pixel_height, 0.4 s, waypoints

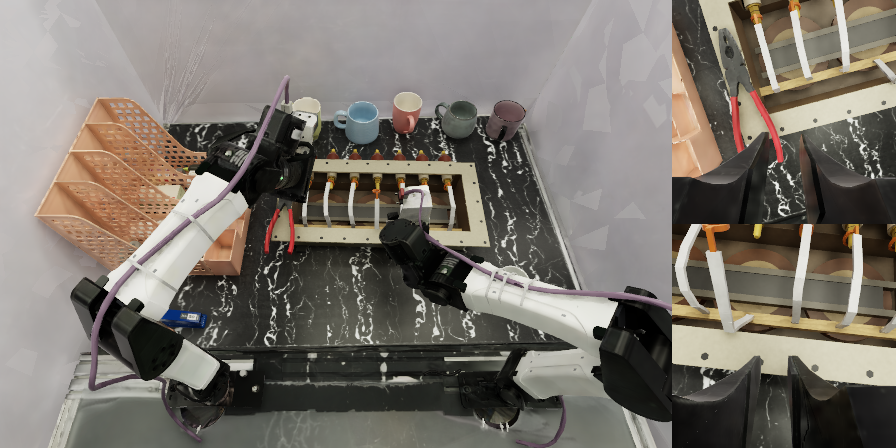R 125 706 395, -3 46 89, 100 -2 4, 22. L -91 598 437, 19 76 62, 95 0 -30, 22. Camera 847, -2 86 51, 100 2 0

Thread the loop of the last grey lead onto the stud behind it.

R383225149535503502501 L298189249500499499502
